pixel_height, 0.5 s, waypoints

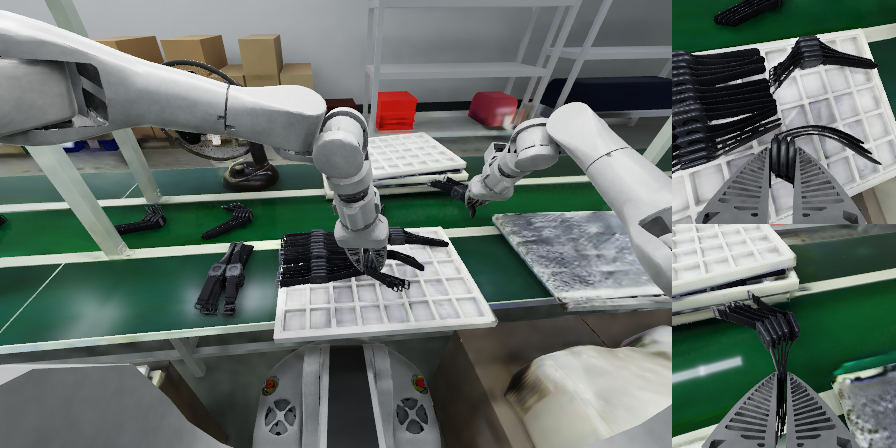R 423 471 716, 10 80 59, 99 0 -17, 9. L 77 460 444, 21 96 21, 97 -17 -20, 32. Base. Camera 555, 0 61 79, 100 1 0

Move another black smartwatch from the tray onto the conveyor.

R473203075500515500491 L390271088498491500468 B500500500
